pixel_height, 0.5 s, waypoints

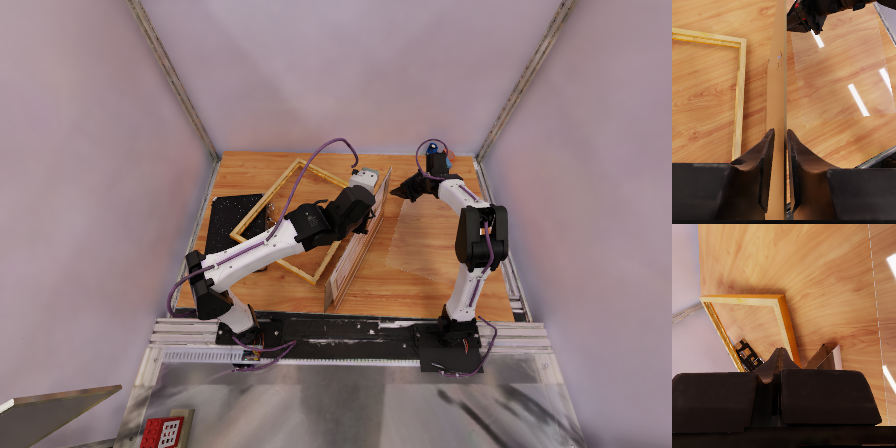R 197 853 645, -45 71 53, 44 70 -56, 0. L 62 667 424, 43 55 72, 88 -8 -46, 13. Camera 959, -2 86 51, 100 2 0

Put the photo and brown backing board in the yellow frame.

R395191106 L362214285503495504501
